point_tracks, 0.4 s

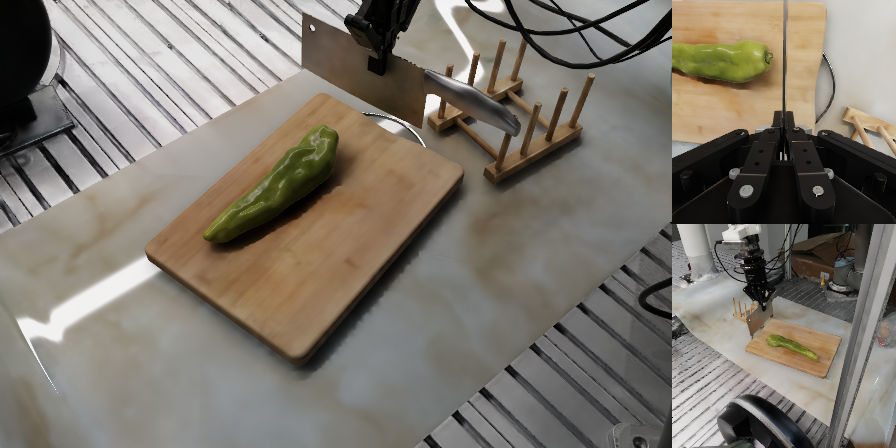R 50 -187 837, -8 68 73, 58 -56 59, 3. Camera 712, 1 -60 -80
0: (394.2, -38.0, 0.750)
1: (374.3, 65.2, 0.830)
2: (385.3, 56.5, 0.844)

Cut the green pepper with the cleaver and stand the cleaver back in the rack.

0: (323.0, -6.9, 0.740)
1: (317.4, 89.4, 0.829)
2: (326.1, 79.4, 0.840)
